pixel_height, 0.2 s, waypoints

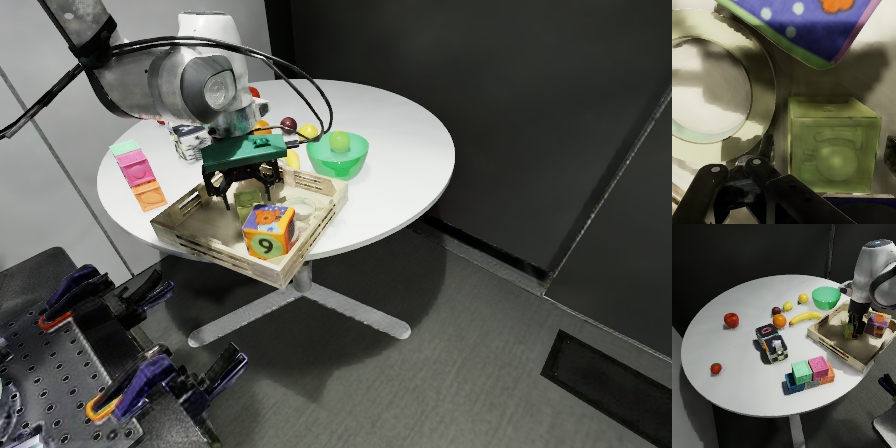R -189 438 559, 0 100 0, -94 0 -34, 81. Camera 480, -1 67 75, 100 2 0

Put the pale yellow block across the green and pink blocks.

R249203041500500500460
